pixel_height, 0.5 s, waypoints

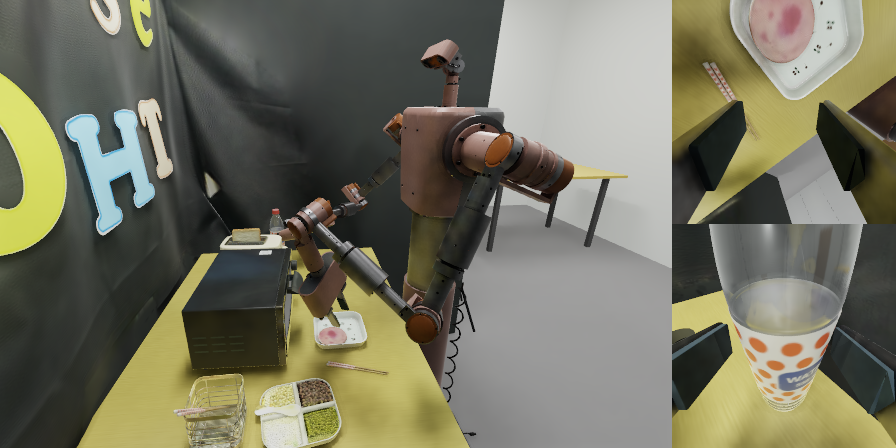R -248 540 1339, -75 38 54, 58 1 81, 68. L 10 522 730, 33 92 21, 43 -35 83, 48. Camera 652, 0 34 94, 100 0 0

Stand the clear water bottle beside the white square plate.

R277235108500501500494 L340316128499500499500
